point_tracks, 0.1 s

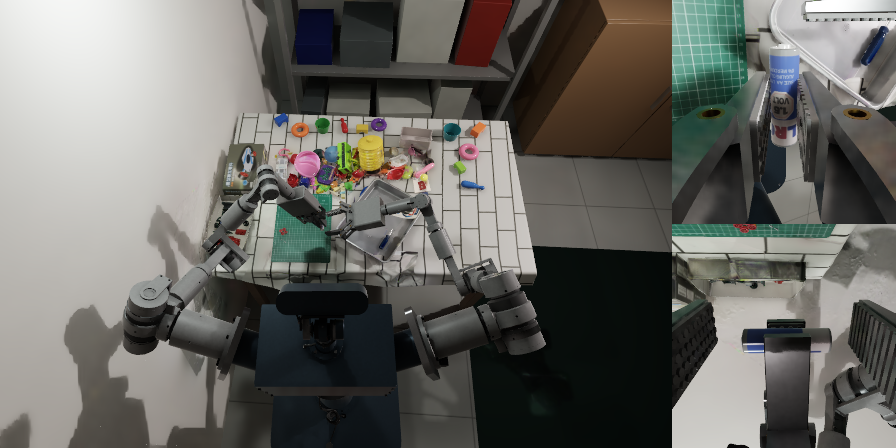R -26 -1 1321, -89 22 39, 0 88 -48, 66. L -51 -5 1309, 44 42 80, 90 -20 -39, 12. Camera 1321, -2 -47 -88
0: (360.5, 216.0, 1.274)
1: (328.4, 213.0, 1.341)
2: (328.3, 235.0, 1.300)
10: (303.1, 206.6, 1.214)
11: (325.2, 221.7, 1.303)
12: (316.8, 223.6, 1.315)

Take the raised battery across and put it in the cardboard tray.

0: (362.1, 215.1, 1.269)
1: (329.8, 212.0, 1.337)
2: (329.8, 234.5, 1.295)
10: (301.6, 204.8, 1.206)
11: (323.2, 220.1, 1.297)
12: (316.2, 221.8, 1.307)
